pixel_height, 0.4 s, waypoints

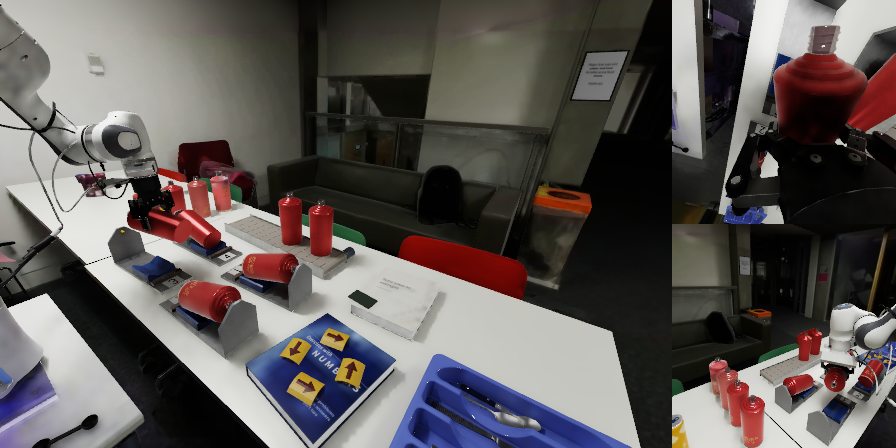R -564 396 830, 12 99 -9, 23 6 97, 84. Camera 570, 1 41 91, 100 -2 0

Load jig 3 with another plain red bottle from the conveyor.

R147244116509535506460
